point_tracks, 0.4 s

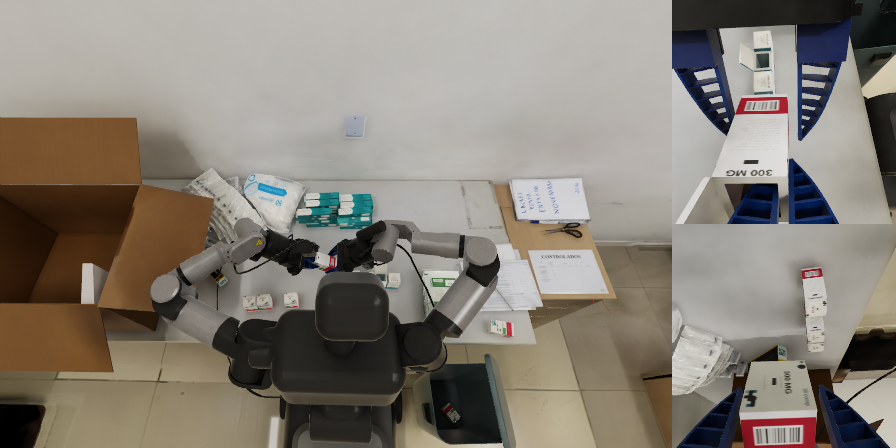R -29 143 1212, -60 35 72, -7 87 -48, 54. L -72 143 1185, 68 40 62, -7 88 -48, 6. Camera 1429, -1 -48 -88
0: (349.2, 254.4, 1.126)
1: (328.7, 254.5, 1.230)
2: (327.1, 273.9, 1.194)
10: (289.1, 253.2, 1.110)
11: (315.0, 268.4, 1.179)
12: (315.7, 261.5, 1.191)

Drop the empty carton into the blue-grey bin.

0: (348.9, 254.6, 1.129)
1: (328.4, 256.6, 1.229)
2: (327.0, 271.5, 1.201)
10: (289.1, 253.1, 1.110)
11: (315.1, 267.8, 1.180)
12: (315.7, 262.0, 1.190)
